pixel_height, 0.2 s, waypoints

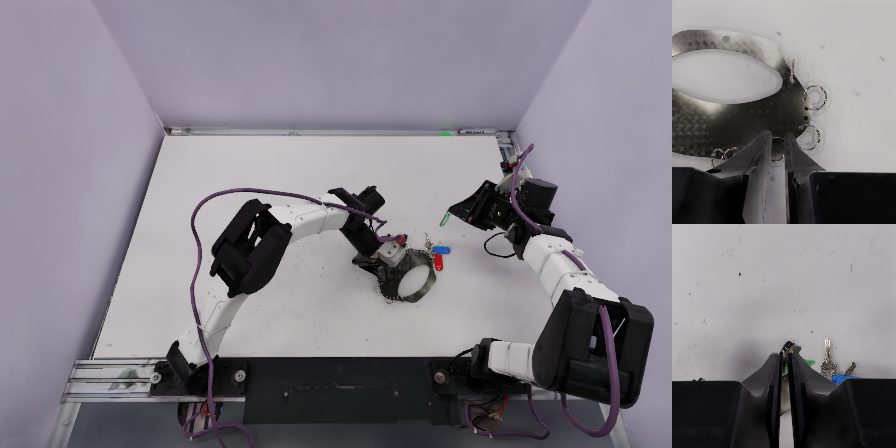R 291 699 466, -42 48 77, 81 58 7, 3. L 123 806 340, 64 55 -54, -64 -2 -77, 13. Camera 854, 0 86 52, 100 0 0

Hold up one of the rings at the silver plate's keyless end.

R457209155500500500497 L387276054497501496499
